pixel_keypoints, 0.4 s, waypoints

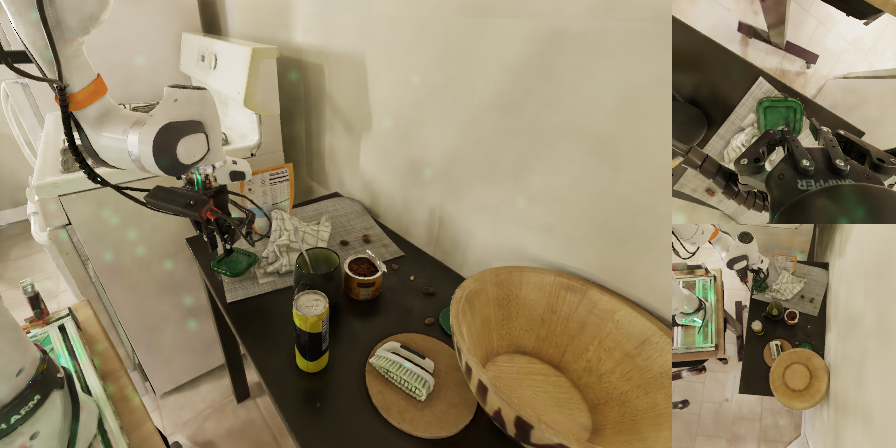R -262 56 749, -2 84 54, -90 -25 35, 39. Camera 522, 2 -84 -54

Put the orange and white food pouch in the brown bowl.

R391351470408439460391426482
